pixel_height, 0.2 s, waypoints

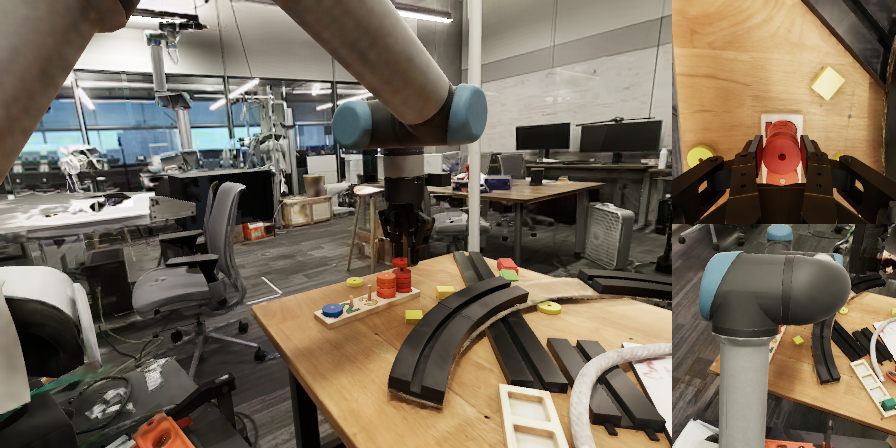R 126 216 666, 0 100 0, 53 0 -85, 33. Camera 302, -1 22 98, 100 5 0

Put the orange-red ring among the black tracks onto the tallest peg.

R405257082499500501484
